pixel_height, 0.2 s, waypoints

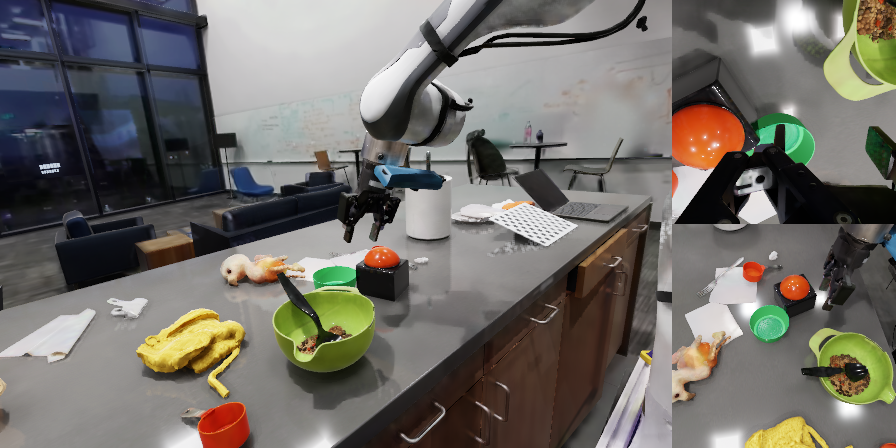R 37 216 687, -29 95 11, -83 -19 -52, 66. Camera 397, -2 25 97, 100 8 0

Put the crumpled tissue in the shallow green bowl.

R367234177497509495501
